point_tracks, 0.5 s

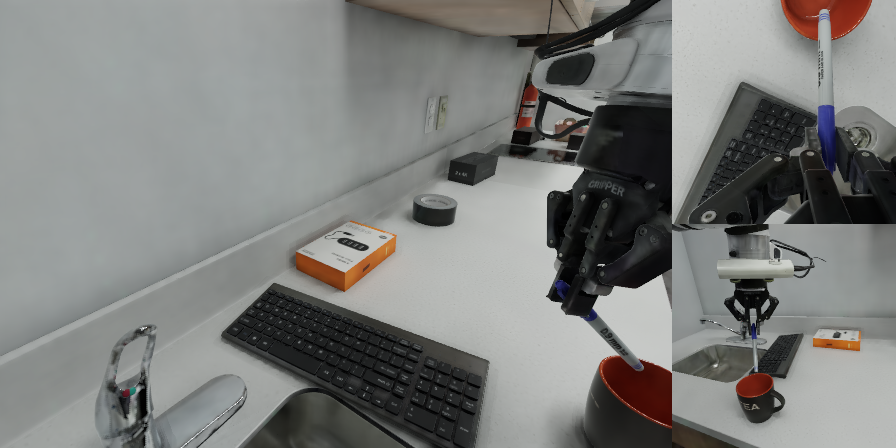R 220 66 305, -15 93 33, -1 34 -94, 13. Camera 375, 0 -91 -43
0: (630.2, 167.6, 0.265)
1: (560.9, 285.9, 0.321)
2: (584.9, 305.3, 0.290)

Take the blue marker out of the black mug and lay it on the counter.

0: (630.9, 165.7, 0.270)
1: (572.7, 286.7, 0.320)
2: (587.3, 298.0, 0.301)
